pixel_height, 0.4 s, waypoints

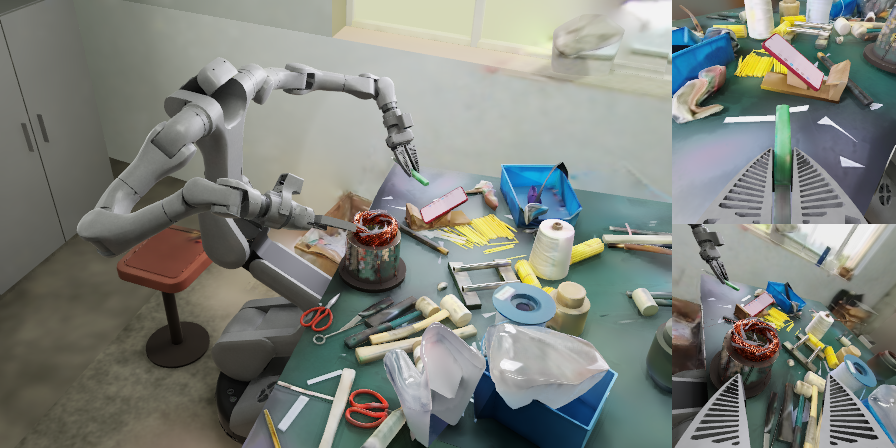R 4 946 1371, 75 53 40, 64 -42 -64, 106. L 283 1157 2030, 33 71 -63, -89 0 -47, 23. Camera 1226, 0 56 83, 100 0 0

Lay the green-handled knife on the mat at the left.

R338227280501501499502 L414176056500499500477
